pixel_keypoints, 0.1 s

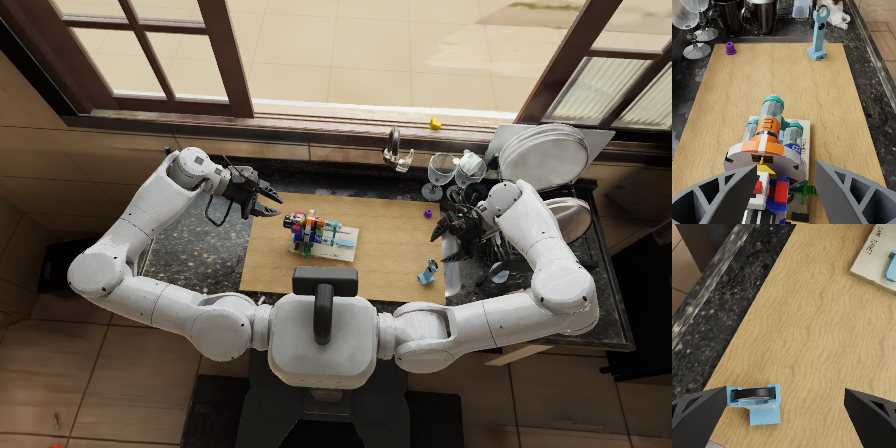R 307 75 1117, -56 55 62, -32 -84 44, 66. L -167 -49 1087, 78 34 53, -6 88 -47, 43. Camera 1209, 1 -47 -88

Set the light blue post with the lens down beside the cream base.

R638506495614557499601523495 L404450500441491498444458502
